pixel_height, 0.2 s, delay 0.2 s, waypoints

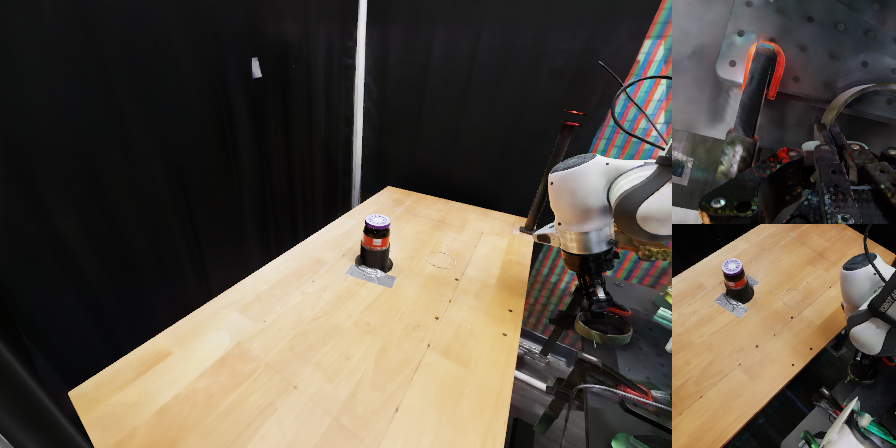R 573 449 431, 36 91 -22, -42 -6 -91, 4. Camera 460, 0 48 88, 100 -1 0

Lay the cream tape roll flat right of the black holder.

R597312012499500500496
